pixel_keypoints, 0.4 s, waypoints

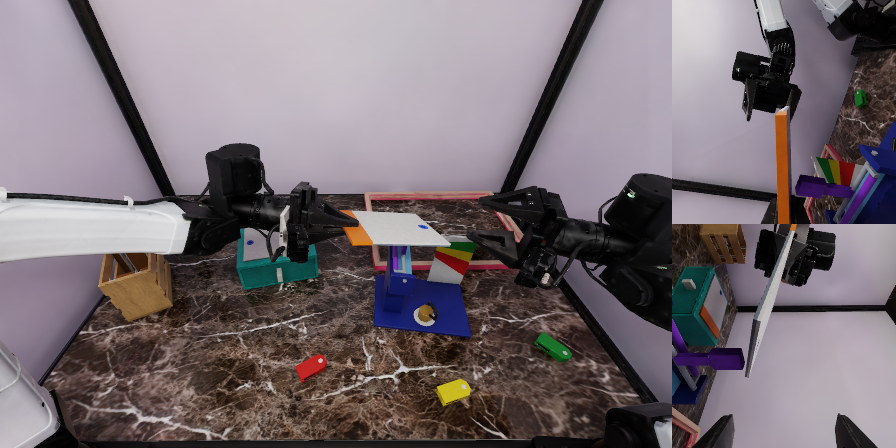R 225 -6 448, -94 -22 27, 0 -77 -64, 60. L 22 3 448, 98 16 -9, -11 91 40, 5. Camera 581, -1 -76 -65

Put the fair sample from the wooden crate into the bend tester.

R733522498637520496653464502 L455479510527509474528493469
